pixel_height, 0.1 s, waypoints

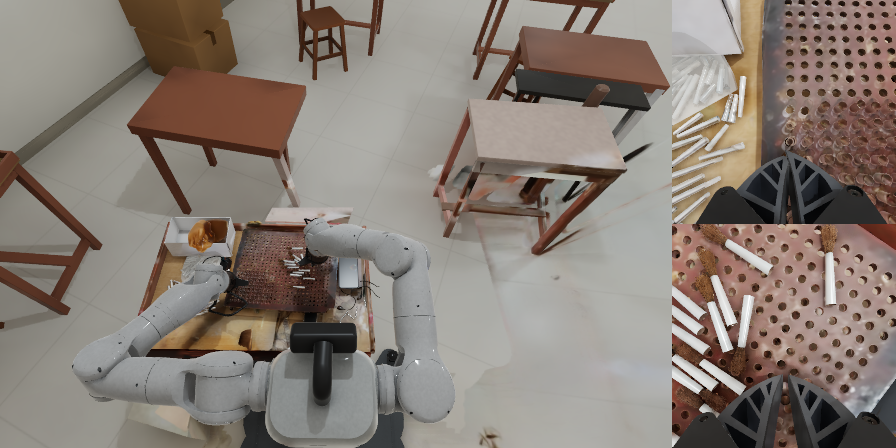R -43 1173 609, -9 98 17, 85 -2 52, 5. L -340 1187 539, 4 91 41, 100 -2 -7, 3. Camera 1255, 2 83 56, 100 -2 0

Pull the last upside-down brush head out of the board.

R318265075500500500495 L235282068500500500497
